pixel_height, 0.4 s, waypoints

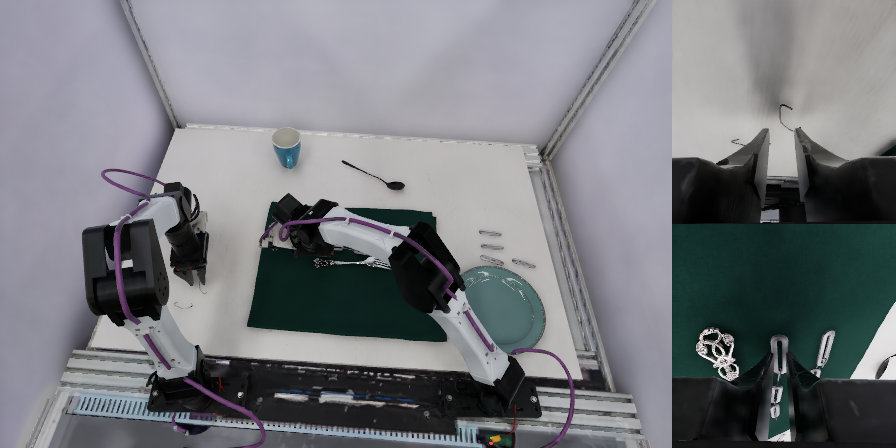R -7 906 522, 0 93 38, 7 -38 92, 12. L -325 901 428, 0 100 -2, 99 0 11, 24. Camera 930, 1 84 55, 100 -1 0

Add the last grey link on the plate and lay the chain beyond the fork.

R329246024500500500515 L197278029500500500501
